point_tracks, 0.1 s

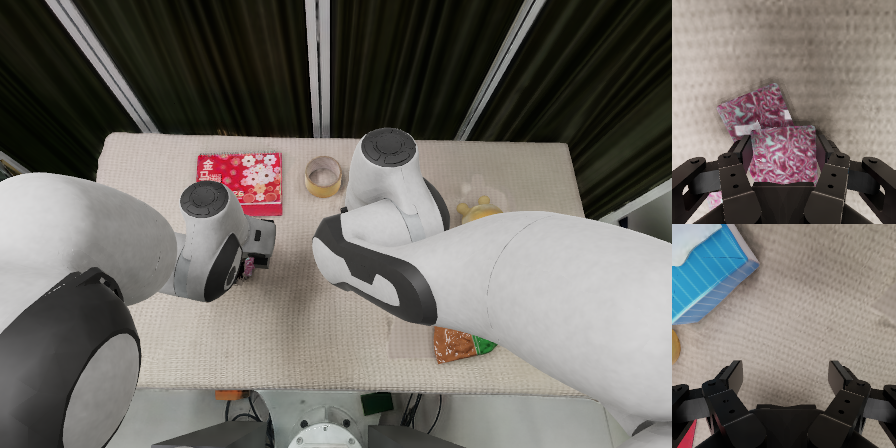R 52 31 804, -4 39 92, 31 88 -36, 76. L -206 86 890, -4 38 92, -8 92 -38, 55. Camera 878, 5 -39 -92
0: (368.8, 214.5, 0.694)
1: (353.9, 218.4, 0.821)
2: (369.8, 261.0, 0.787)
10: (232.8, 245.0, 0.779)
11: (240.6, 279.2, 0.876)
12: (246.2, 246.9, 0.904)

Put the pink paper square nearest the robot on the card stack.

0: (368.8, 214.5, 0.694)
1: (353.8, 218.4, 0.821)
2: (369.7, 261.0, 0.787)
10: (232.8, 245.0, 0.779)
11: (241.3, 275.1, 0.879)
12: (245.5, 251.0, 0.901)
